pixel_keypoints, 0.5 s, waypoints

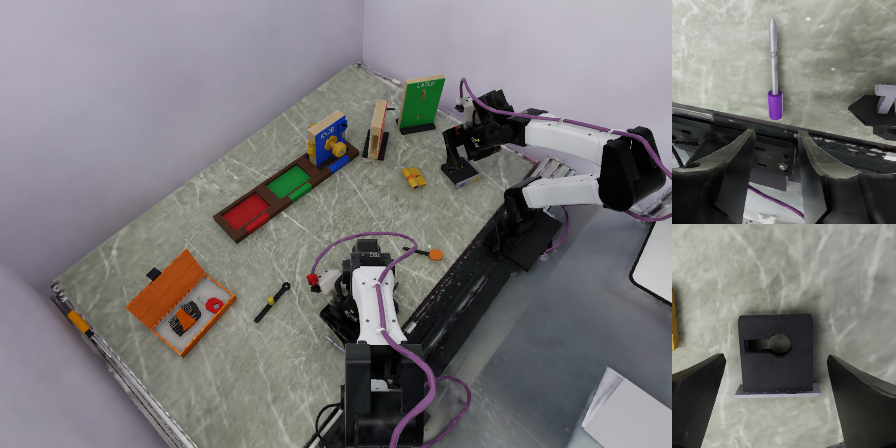R 347 -183 1166, -28 -2 96, 90 -36 25, 90. L 40 249 887, -26 61 75, 64 -48 61, 38. Camera 939, 0 -54 -84

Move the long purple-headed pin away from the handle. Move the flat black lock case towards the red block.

R648394517606414515637393515 L535651516525676511510698517
